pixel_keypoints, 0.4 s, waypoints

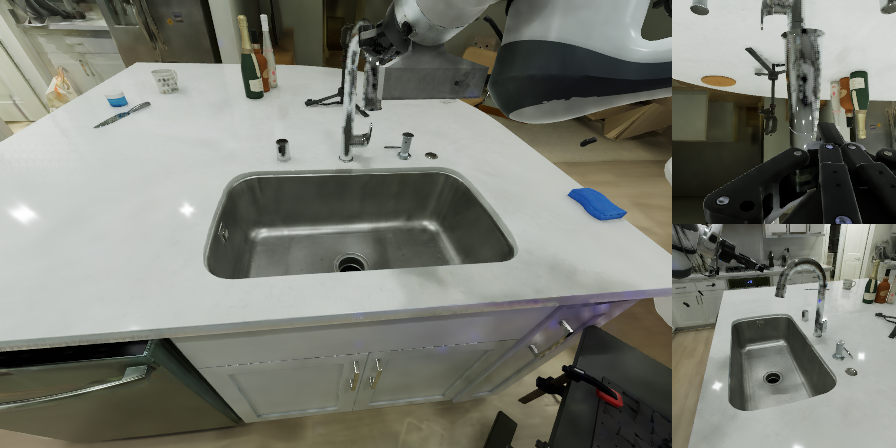R 84 -294 470, -14 -24 96, -99 7 -13, 0. Camera 1277, 3 -73 -69

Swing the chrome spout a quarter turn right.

R573199529562246526529246516
